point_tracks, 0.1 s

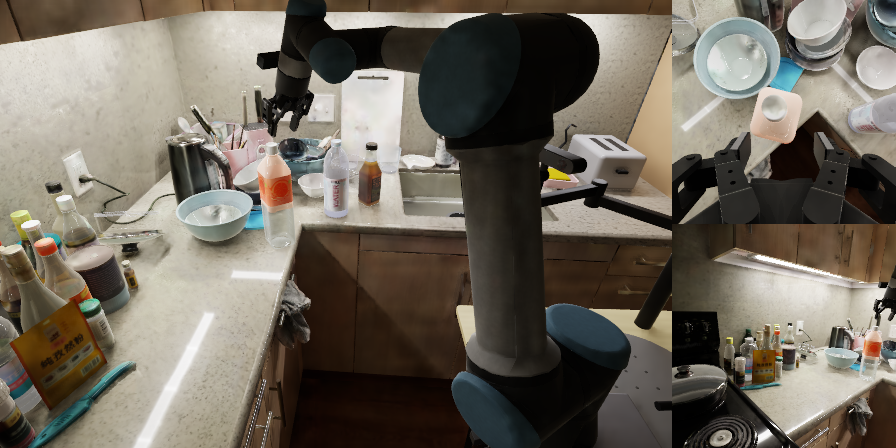R -130 -238 960, -26 65 72, 72 -36 59, 56. Camera 808, 0 -85 -52
0: (292.0, 83.9, 0.874)
1: (270.7, 131.3, 0.938)
2: (295.4, 124.7, 0.983)

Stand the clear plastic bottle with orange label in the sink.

0: (292.3, 85.2, 0.876)
1: (271.1, 132.6, 0.939)
2: (295.7, 125.9, 0.984)
